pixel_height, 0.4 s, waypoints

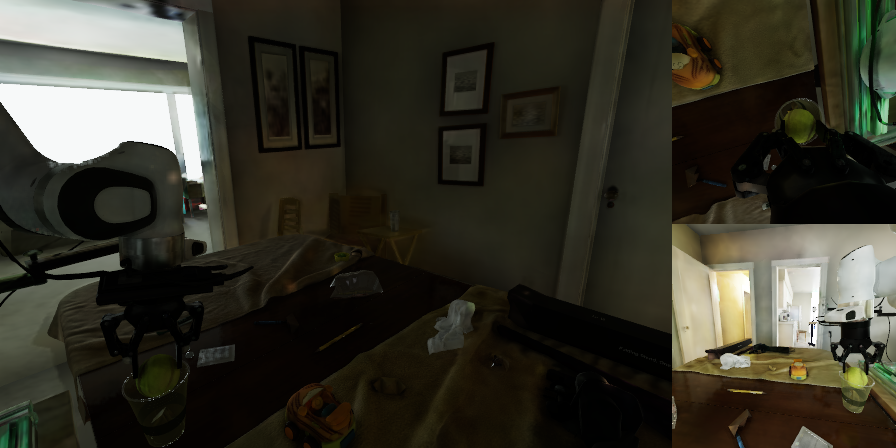R -293 347 452, -5 99 -11, -87 -10 -48, 58. Camera 479, 0 25 97, 100 2 0

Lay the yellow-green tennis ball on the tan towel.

R148339186502501500460
